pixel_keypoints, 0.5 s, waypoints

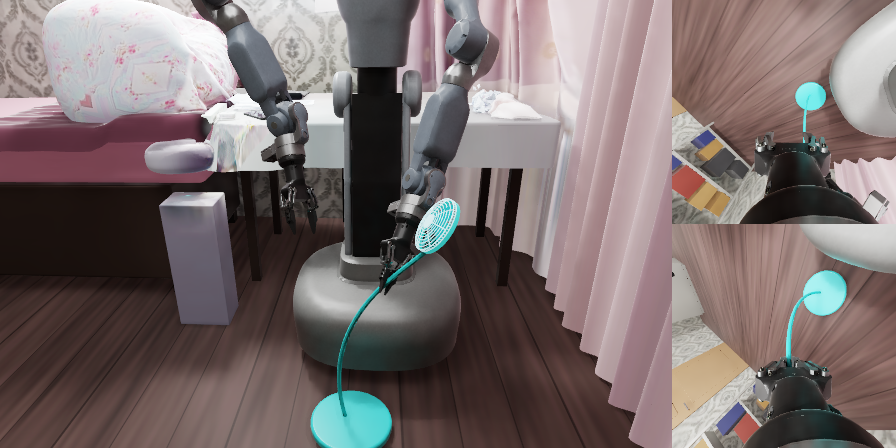R 113 157 1138, -37 89 -27, 81 45 37, 13. L -80 17 1200, 18 97 -14, 64 -1 77, 69. Camera 353, -3 -91 -40

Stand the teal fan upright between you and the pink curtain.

R527499510511566510519570504 L460442500481510502455511498
